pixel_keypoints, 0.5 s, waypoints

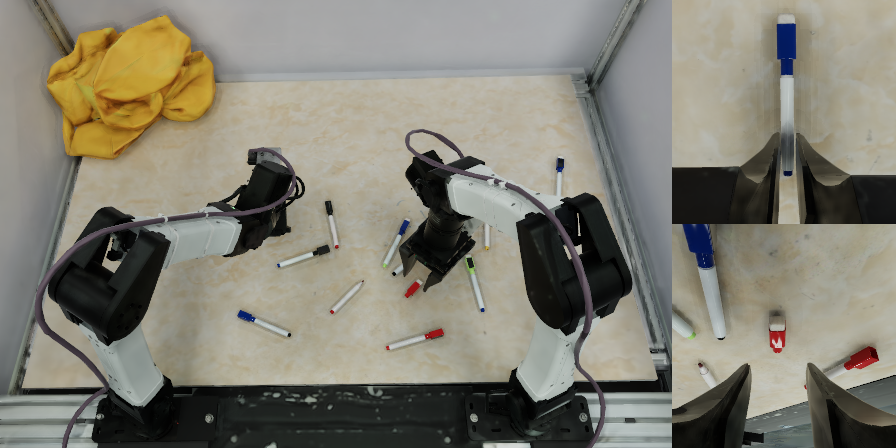R 150 93 1001, -2 56 83, 73 57 -37, 39. L -122 -14 1084, 4 -26 96, 100 -2 -5, 8. Camera 975, -3 -48 -87

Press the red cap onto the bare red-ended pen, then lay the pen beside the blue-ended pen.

R593524498571564498595590500 L427522511440499512430500511
